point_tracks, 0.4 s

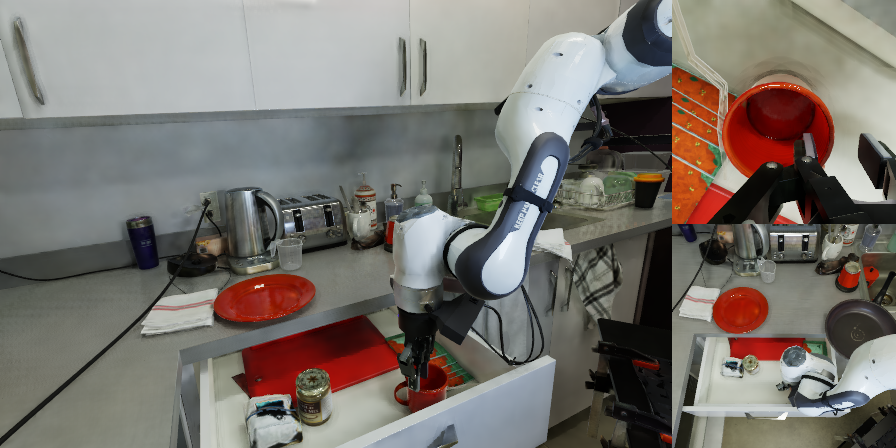R 164 308 646, 7 97 25, -60 24 -76, 38. Camera 573, -7 -97 -25
0: (417.8, 324.6, 0.616)
1: (423.9, 369.4, 0.669)
2: (411.9, 386.9, 0.624)

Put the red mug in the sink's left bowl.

0: (418.5, 332.7, 0.621)
1: (424.5, 376.4, 0.674)
2: (412.6, 394.3, 0.630)
